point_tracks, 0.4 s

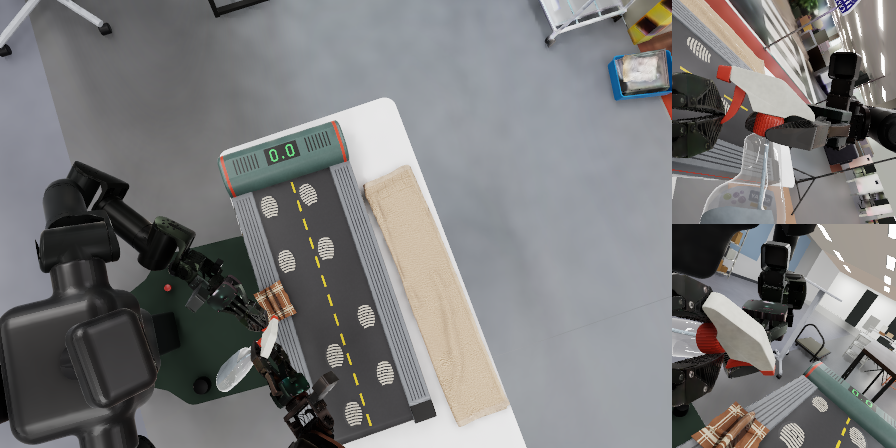R -193 303 1213, -58 -72 37, 57 -3 82, 29. L -184 271 1254, 73 66 18, -68 68 26, 0. Camera 1477, 1 -12 -99
0: (285.4, 383.3, 1.168)
1: (252.9, 345.6, 1.193)
2: (266.5, 341.0, 1.233)
10: (230.9, 298.0, 1.233)
11: (263.4, 329.5, 1.257)
12: (268.3, 324.7, 1.252)

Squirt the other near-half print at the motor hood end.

0: (286.1, 396.0, 1.139)
1: (258.2, 354.7, 1.177)
2: (264.2, 352.4, 1.192)
10: (217.7, 282.3, 1.222)
11: (244.4, 320.3, 1.253)
12: (261.7, 303.6, 1.236)
